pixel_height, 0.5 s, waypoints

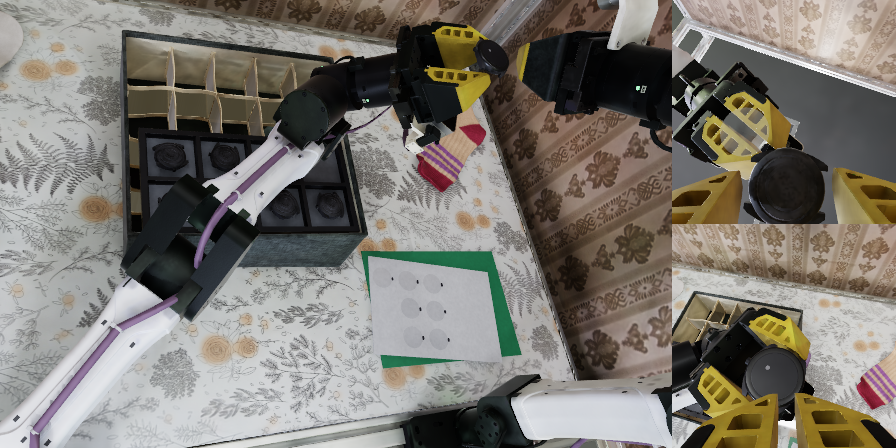R 329 299 393, -37 63 69, 89 4 45, 6. L 304 345 415, 68 -71 -17, 23 -2 97, 41. Camera 723, 33 82 46, 93 -38 0

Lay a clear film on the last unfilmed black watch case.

R507034420504494502494 L482064381501500499485
